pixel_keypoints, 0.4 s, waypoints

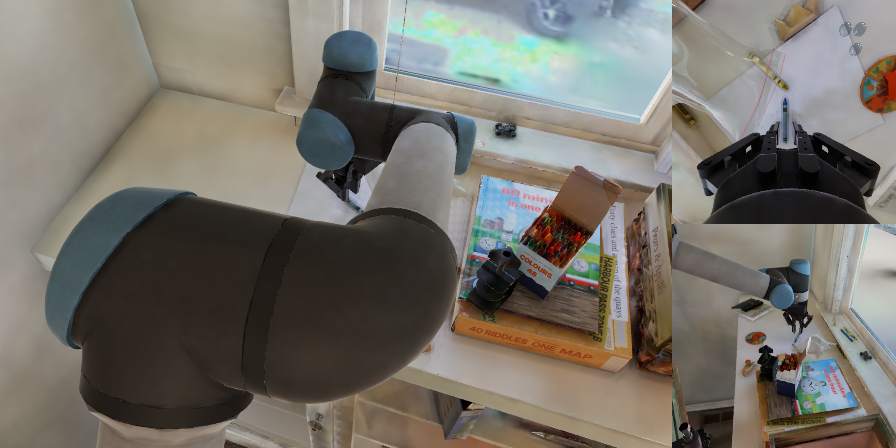R 22 -65 951, 1 59 81, -72 57 -41, 21. Camera 770, 0 -60 -80

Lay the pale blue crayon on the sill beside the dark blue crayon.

R513390521520449519503468517
